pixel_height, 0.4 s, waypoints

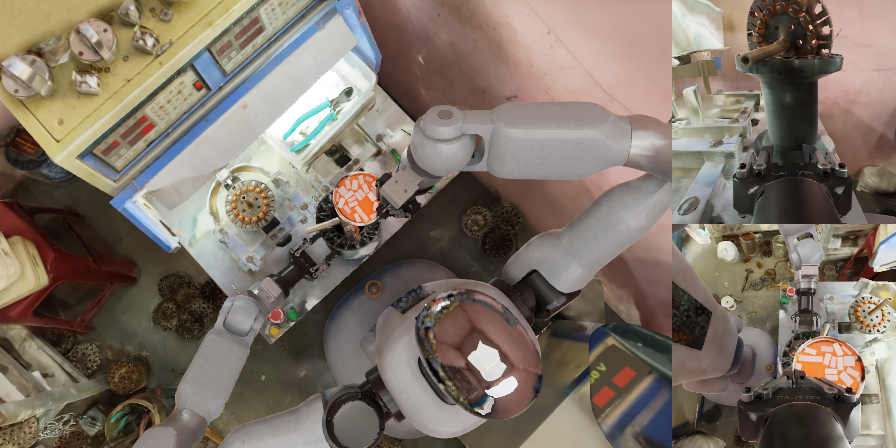R 80 1043 154, -26 94 -23, -68 -1 73, 4. L -17 1299 136, 69 35 64, 68 0 -73, 45. Camera 1344, -1 99 13, 100 1 0

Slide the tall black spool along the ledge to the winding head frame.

R380216301500500500496 L342231047500501499499
